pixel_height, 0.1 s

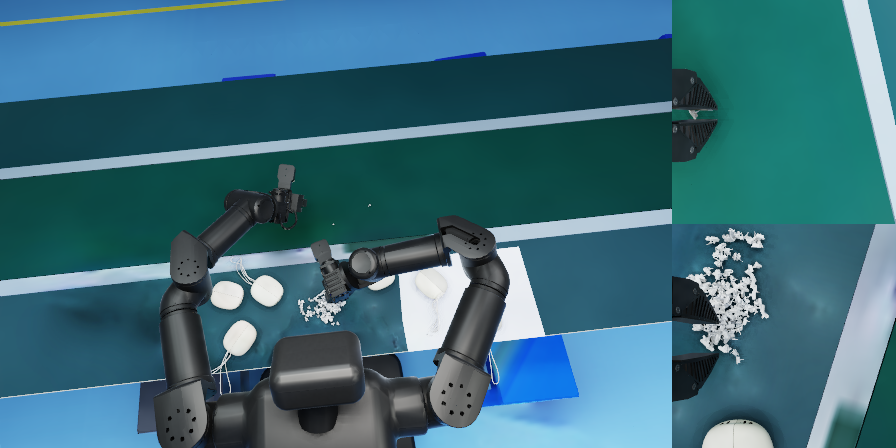R -11 1202 245, 0 100 0, 92 0 39, 28. L -152 1220 578, 8 90 42, 98 0 -18, 9. Camera 1270, -2 93 37, 100 2 0

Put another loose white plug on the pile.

R342285071502503501501 L299202049500500500491
